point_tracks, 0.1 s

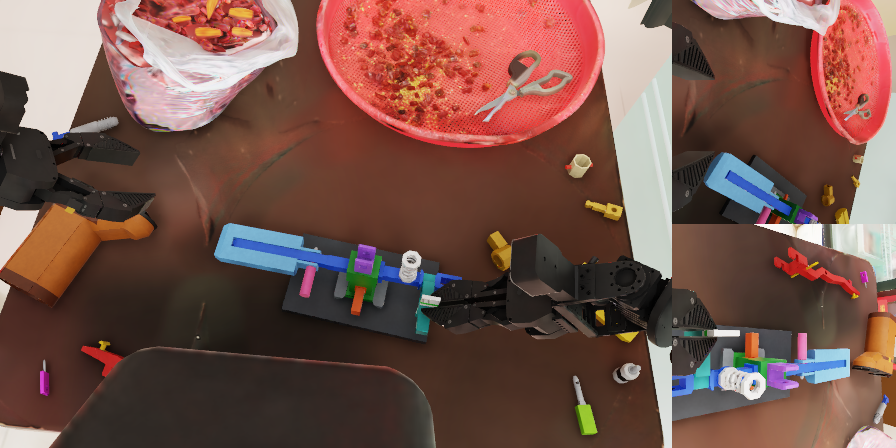R 131 112 737, -69 20 69, 19 -87 44, 5. L -262 -60 748, 67 2 74, 42 81 -41, 68. Camera 819, 0 -45 -89
0: (519.5, 299.6, 0.654)
1: (434.5, 318.2, 0.732)
2: (436.7, 300.3, 0.743)
10: (45.3, 170.6, 0.660)
11: (149.6, 205.2, 0.730)
12: (131.1, 153.7, 0.766)

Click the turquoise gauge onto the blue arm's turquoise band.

0: (519.6, 294.7, 0.656)
1: (435.2, 311.8, 0.735)
2: (436.9, 297.6, 0.744)
10: (45.3, 170.6, 0.659)
11: (149.7, 205.3, 0.730)
12: (131.1, 153.6, 0.766)
